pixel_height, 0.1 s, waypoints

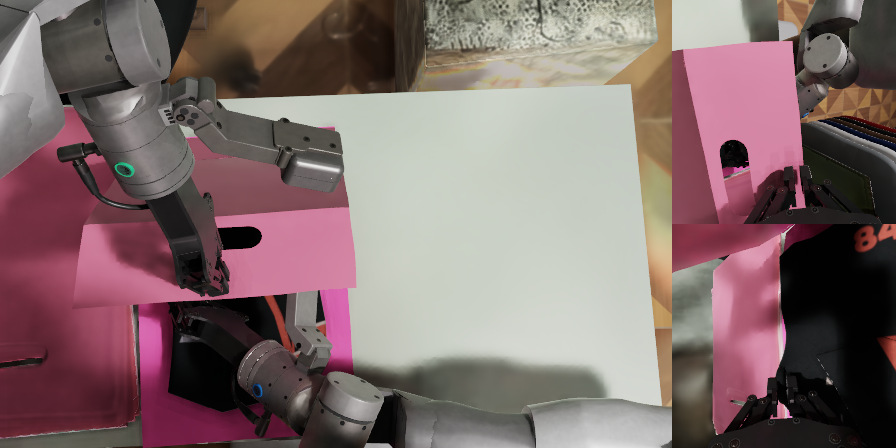R -171 920 114, -69 51 52, 63 78 6, 9. L -101 705 103, 20 86 -46, 7 -48 -87, 6. Camera 985, 0 98 21, 100 0 0

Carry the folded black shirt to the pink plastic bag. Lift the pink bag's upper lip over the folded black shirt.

R180300059500499494491 L219282280501499500494
